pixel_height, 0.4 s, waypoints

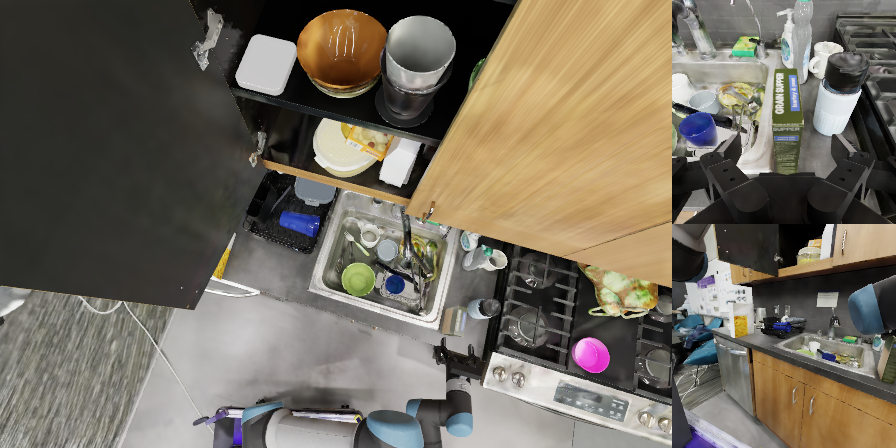R 410 1377 -49, 21 58 79, 96 0 -26, 85. Camera 1686, -1 96 27, 100 1 0

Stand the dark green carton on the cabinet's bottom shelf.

R457336290500499500501
